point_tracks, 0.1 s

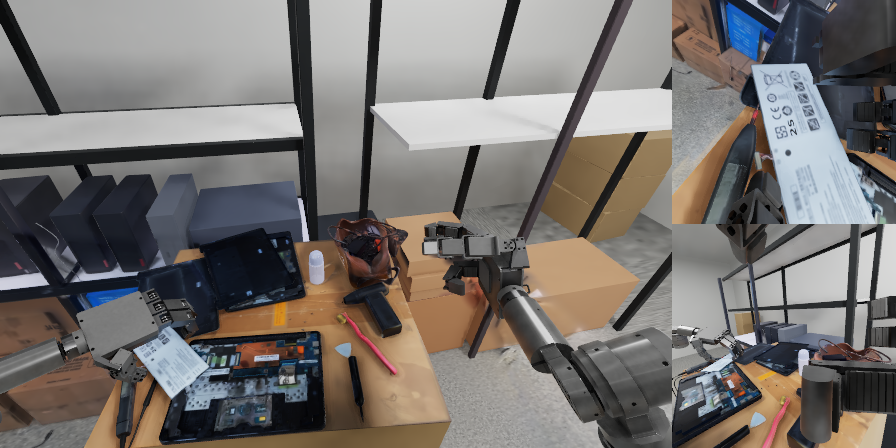R 177 50 588, -96 -18 23, -22 -10 -97, 124, tips -61 -28 152, -102 -168 146, -78 -190 142, -6 -90 64. L -377 263 677, -11 79 60, 36 -53 77, 88, tips -58 65 140, -77 162 130, -58 193 129, -11 105 33. Base. Camera 646, 0 -81 -58
0: (502.9, 264.7, 0.560)
1: (429.9, 251.7, 0.658)
2: (435.9, 250.5, 0.518)
3: (-0.061, -0.028, 0.152)
4: (-0.102, -0.168, 0.146)
5: (-0.078, -0.190, 0.142)
6: (-0.006, -0.090, 0.064)
10: (143.6, 312.7, 0.605)
11: (177.0, 328.1, 0.719)
12: (136.6, 370.7, 0.636)
13: (-0.058, 0.065, 0.140)
14: (-0.077, 0.162, 0.130)
15: (-0.058, 0.193, 0.129)
16: (-0.011, 0.105, 0.033)
base: (0.000, 0.000, 0.000)

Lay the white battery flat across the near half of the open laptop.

0: (502.9, 264.8, 0.560)
1: (430.0, 251.6, 0.658)
2: (436.0, 250.5, 0.518)
3: (-0.060, -0.028, 0.152)
4: (-0.102, -0.169, 0.146)
5: (-0.079, -0.190, 0.142)
10: (144.2, 313.7, 0.608)
11: (178.9, 327.3, 0.724)
12: (138.3, 371.6, 0.639)
13: (-0.058, 0.066, 0.140)
14: (-0.077, 0.161, 0.130)
15: (-0.058, 0.192, 0.129)
16: (-0.011, 0.105, 0.032)
base: (0.000, 0.000, -0.001)
